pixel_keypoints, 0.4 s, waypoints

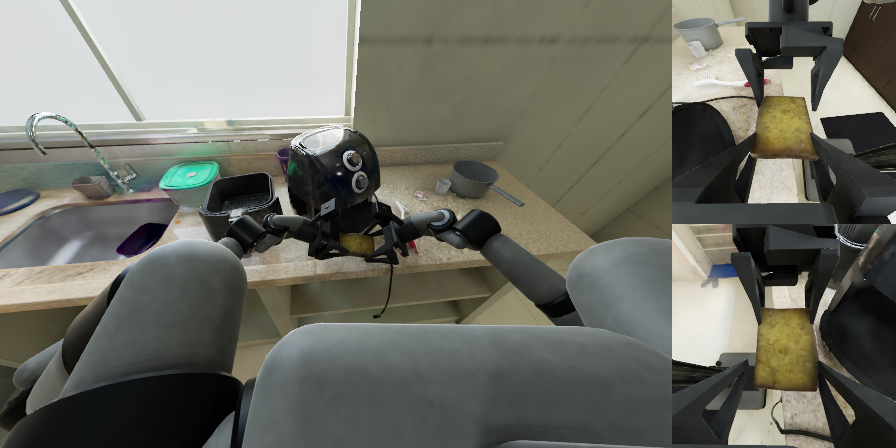R 84 60 558, -80 42 44, 1 -71 70, 78. L 25 52 558, 88 33 35, 1 72 -70, 58. Base. Camera 545, 1 -70 -71

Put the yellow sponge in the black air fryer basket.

R586501483544554478539508491 L444508475490530517489514465 B500500500
